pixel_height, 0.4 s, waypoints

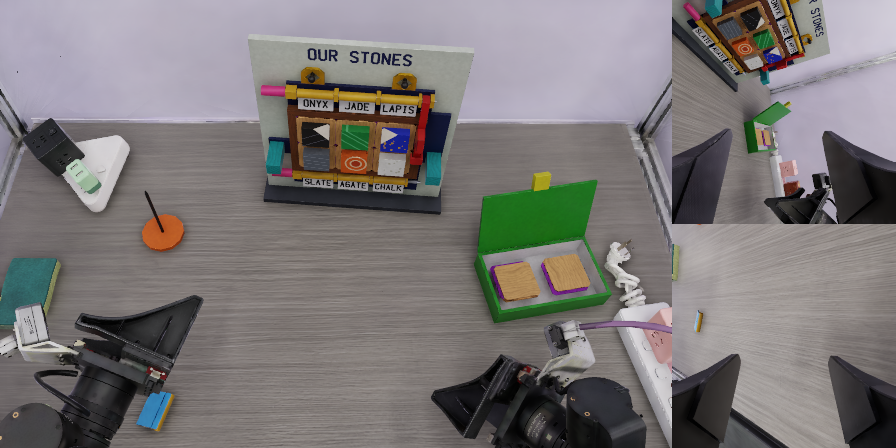R 162 750 228, -52 47 71, 74 67 10, 72. L -166 622 281, 31 -4 95, 32 -94 -14, 73. Camera 861, 0 84 54, 100 -1 0

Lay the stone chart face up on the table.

R462366134522496481501 L200278233505493486499
